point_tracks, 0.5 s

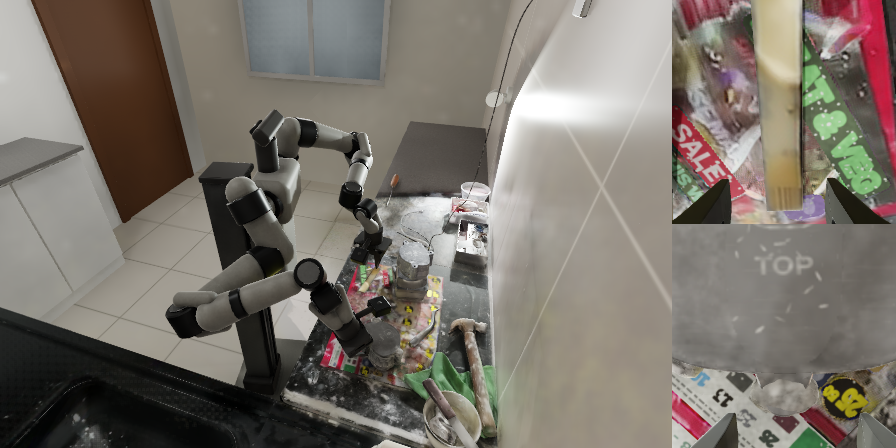R 60 296 863, 37 65 67, 43 52 -74, 43. L 113 124 1119, 2 83 55, -86 -26 43, 35. Base. Camera 803, 0 -83 -56
0: (343.3, 322.4, 0.783)
1: (354.5, 335.5, 0.887)
2: (367.0, 355.6, 0.840)
10: (373.4, 232.0, 1.053)
11: (364.1, 260.5, 1.130)
12: (379.8, 265.9, 1.107)
base: (0.000, 0.000, 0.000)

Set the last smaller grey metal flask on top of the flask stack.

0: (348.2, 329.5, 0.810)
1: (358.1, 341.4, 0.914)
2: (370.6, 361.5, 0.866)
10: (374.4, 207.1, 1.127)
11: (364.7, 235.1, 1.206)
12: (379.6, 240.1, 1.182)
base: (0.000, 0.000, -0.001)
